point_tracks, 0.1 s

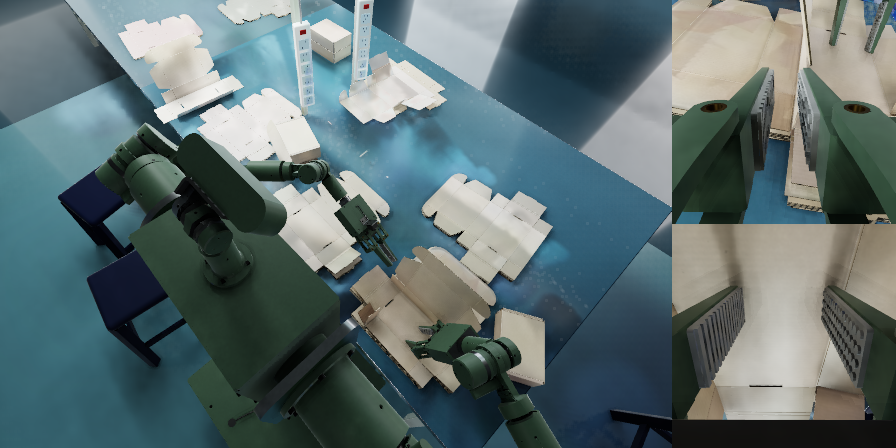R 231 322 977, -28 22 94, -74 57 -35, 48. L 162 107 1036, 61 79 4, -67 54 -51, 14. Camera 1033, 0 -52 -85
0: (440.6, 341.1, 0.865)
1: (424.7, 328.9, 0.989)
2: (408.9, 345.2, 0.965)
10: (365.5, 228.2, 1.032)
11: (386.3, 262.9, 1.027)
12: (393.0, 256.2, 1.045)

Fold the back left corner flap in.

0: (440.5, 341.0, 0.865)
1: (424.7, 328.9, 0.989)
2: (409.0, 345.1, 0.965)
10: (371.4, 227.9, 1.020)
11: (389.0, 262.2, 1.042)
12: (393.8, 257.6, 1.051)
